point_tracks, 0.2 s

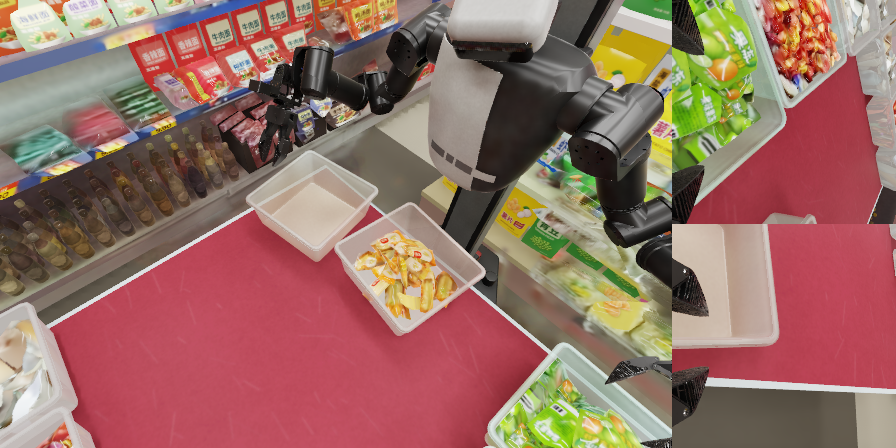R -204 -191 1081, -31 92 24, -76 -40 52, 45. L 511 344 640, -80 46 38, -18 -79 59, 92. Camera 928, 0 -61 -79
0: (279.9, 122.8, 1.051)
1: (276.3, 164.8, 1.064)
2: (262.4, 158.4, 1.097)
10: (696.3, 395.0, 0.595)
11: (598.7, 381.0, 0.673)
12: (638.9, 449.6, 0.607)

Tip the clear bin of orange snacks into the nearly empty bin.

done
